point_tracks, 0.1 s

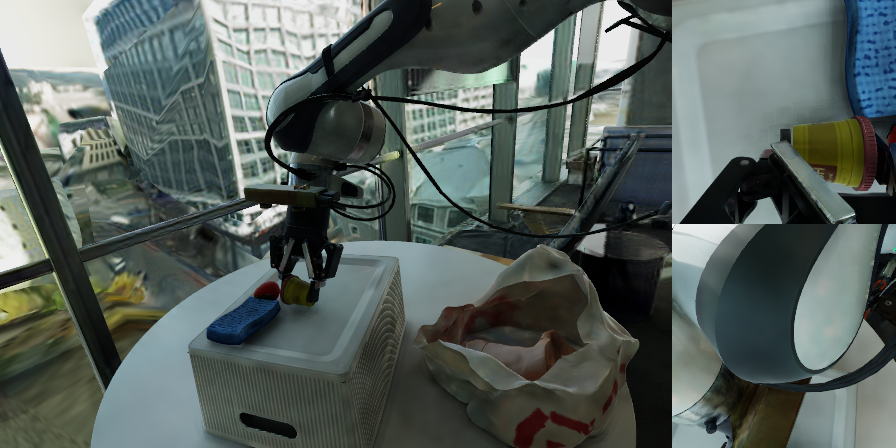R -62 120 617, -10 100 0, -86 -9 51, 52. Camera 498, -11 -93 -34
0: (306.9, 224.1, 0.617)
1: (317.4, 297.4, 0.599)
2: (283.6, 289.6, 0.636)

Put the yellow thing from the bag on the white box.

0: (308.6, 228.2, 0.625)
1: (311.2, 298.6, 0.617)
2: (293.8, 294.5, 0.636)
